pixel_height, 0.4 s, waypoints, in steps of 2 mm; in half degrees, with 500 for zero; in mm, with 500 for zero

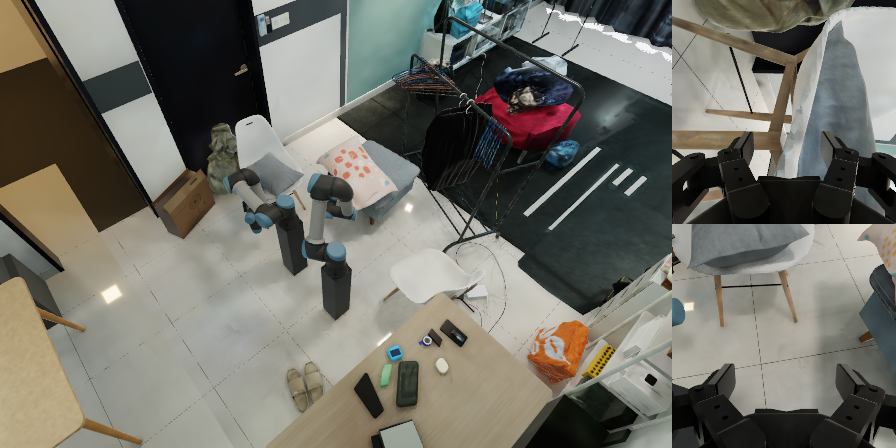R -106 2097 1796, -34 76 55, 86 0 52, 85. L -618 2302 1995, 4 21 98, 0 -98 21, 58. Camera 2728, 0 80 60, 100 0 0

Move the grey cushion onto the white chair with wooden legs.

R321198316 L256198215500495500501
